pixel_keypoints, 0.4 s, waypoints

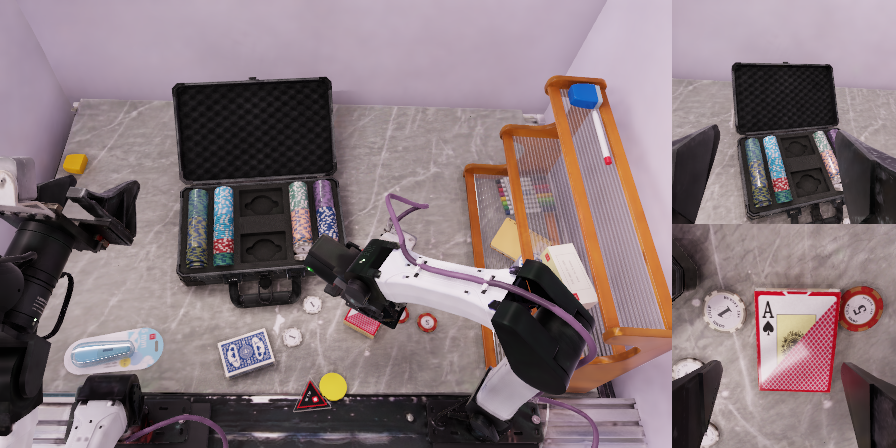R 57 142 962, 17 7 98, 88 45 -19, 86. L -295 -50 634, 17 -87 46, 97 7 -22, 86. Camera 953, 5 -52 -86

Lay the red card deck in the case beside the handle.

R523622501508595501558634499 L222572500
